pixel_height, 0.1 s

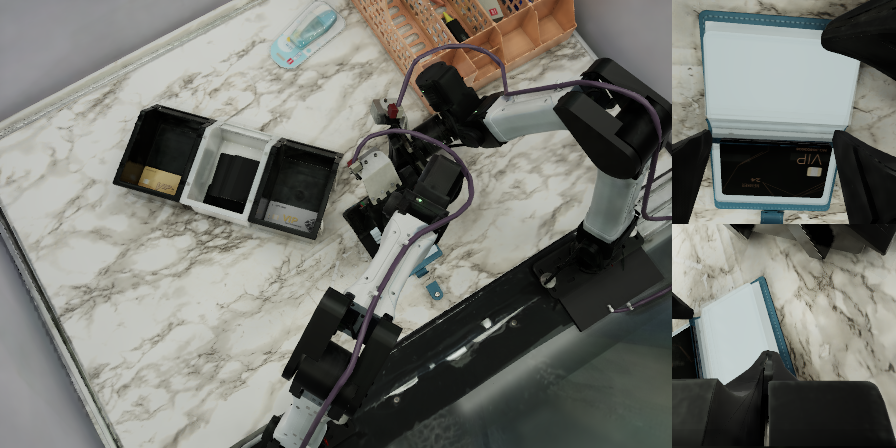R 92 1035 348, -82 37 -44, -23 49 84, 0. L 99 1030 268, -25 89 37, 80 -3 60, 87. Camera 1062, 0 97 25, 100 0 0

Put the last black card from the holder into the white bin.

R387186023498500497500 L391227031499501500501
